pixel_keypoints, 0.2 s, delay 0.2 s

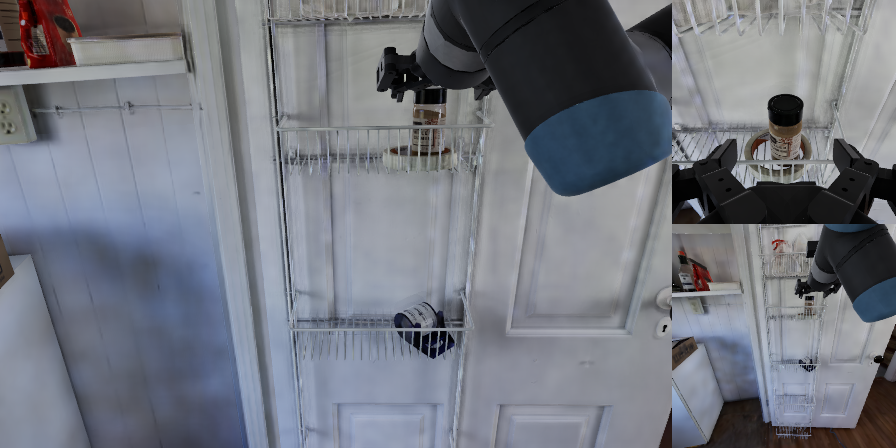R 121 -156 537, 6 5 100, 100 -1 -6, 85. Camera 398, -3 -93 -37

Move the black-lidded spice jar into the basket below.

R618274571559313554638310557
